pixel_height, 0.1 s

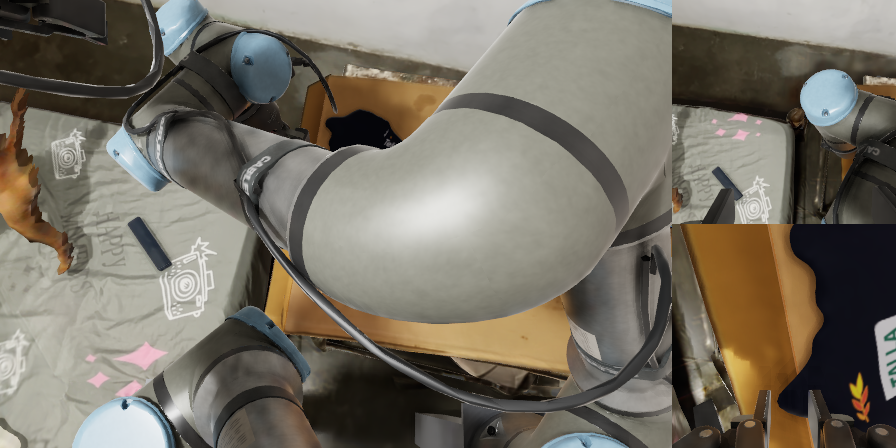R -96 736 385, 39 91 -15, 85 -42 -33, 28. L -270 338 316, 5 88 47, 100 0 -9, 88. Camera 762, -4 94 34, 100 4 0

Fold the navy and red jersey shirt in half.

R297164023500500500499
